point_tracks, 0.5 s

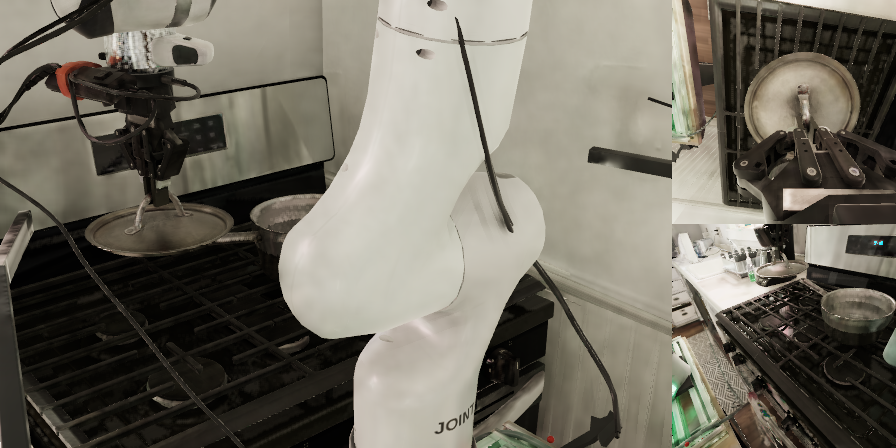R -237 -38 1060, 3 94 34, -73 -21 65, 13. Camera 623, -1 -93 -37
0: (147.1, 105.0, 1.020)
1: (164.0, 197.6, 1.050)
2: (149.4, 192.8, 1.071)

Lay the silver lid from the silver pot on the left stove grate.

0: (99.0, 142.8, 0.973)
1: (115.6, 236.3, 1.011)
2: (107.0, 232.3, 1.024)
